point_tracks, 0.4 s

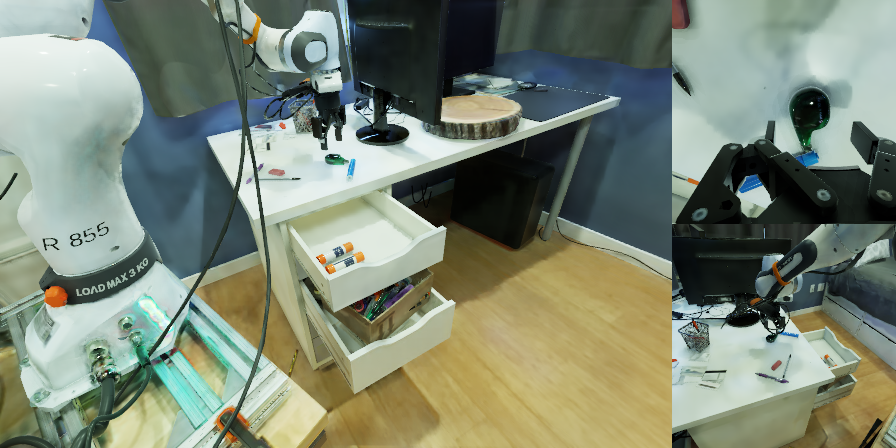R -12 -246 1012, 9 82 57, 55 -51 66, 75. Camera 432, -9 -82 -57
0: (327.8, 104.2, 0.944)
1: (323.0, 149.7, 0.981)
2: (340.3, 138.8, 1.043)

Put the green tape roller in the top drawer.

0: (330.3, 117.5, 0.972)
1: (326.9, 161.6, 1.006)
2: (340.4, 150.1, 1.073)
